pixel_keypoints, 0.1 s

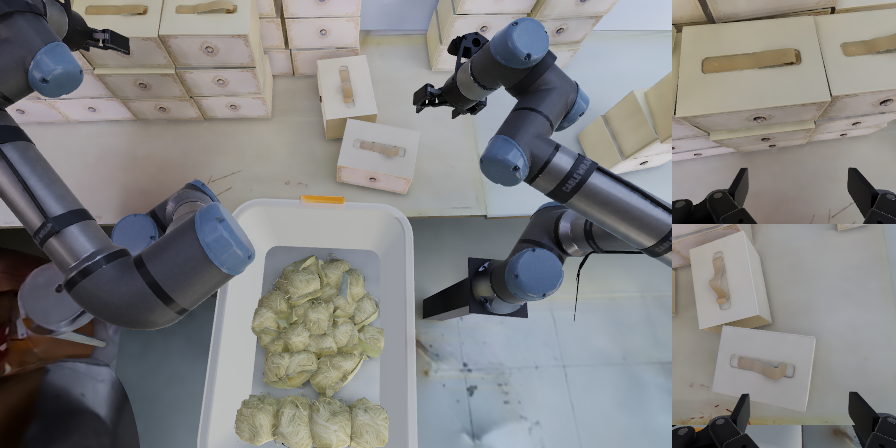R 235 -265 892, -19 7 98, 98 10 18, 88. L -499 -385 828, 5 -17 98, 99 11 -3, 87. Camera 1087, 1 -31 -95

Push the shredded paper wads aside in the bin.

R575349522534376518577386517
